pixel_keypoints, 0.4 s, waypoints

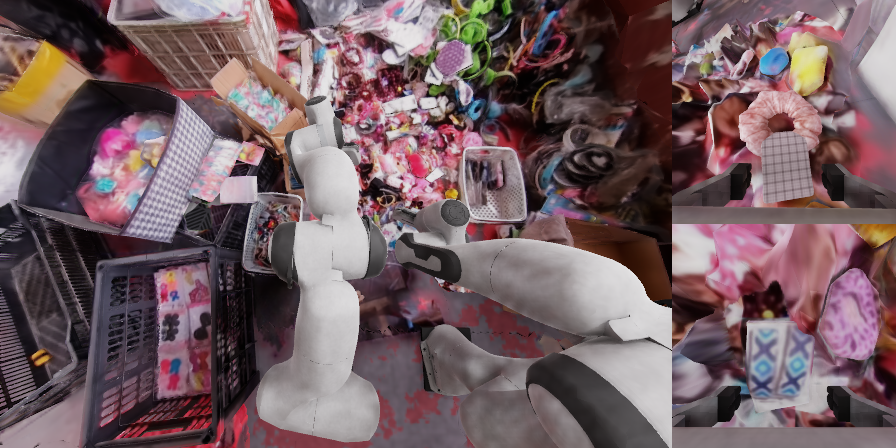R 296 6 799, 3 12 99, 91 40 -7, 76. L 8 -221 872, 24 52 82, -94 -9 33, 60. Camera 859, -4 -19 -98

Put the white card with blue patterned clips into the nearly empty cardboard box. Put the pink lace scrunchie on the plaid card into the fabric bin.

R590493525567493520588506522 L495386513493420513511420515
